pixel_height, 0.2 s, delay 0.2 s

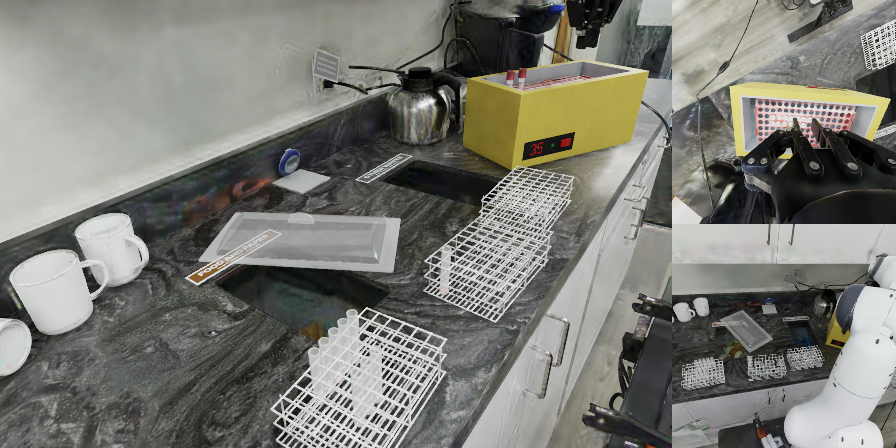R 512 176 1019, 1 100 0, -90 1 -43, 27. Camera 414, -3 49 87, 100 7 0

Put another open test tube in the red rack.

R570057237500491501499
